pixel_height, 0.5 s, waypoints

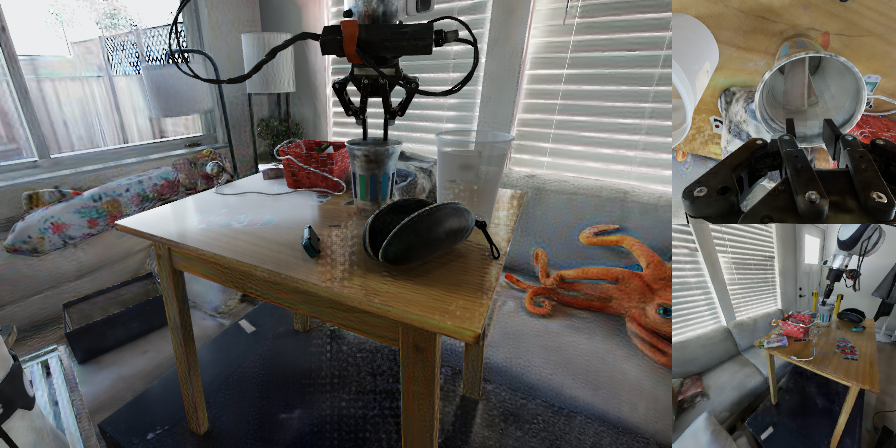R 66 93 629, 5 96 26, -98 0 20, 31. Camera 230, -1 38 92, 100 2 0

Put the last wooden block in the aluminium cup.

R342109170479455507499
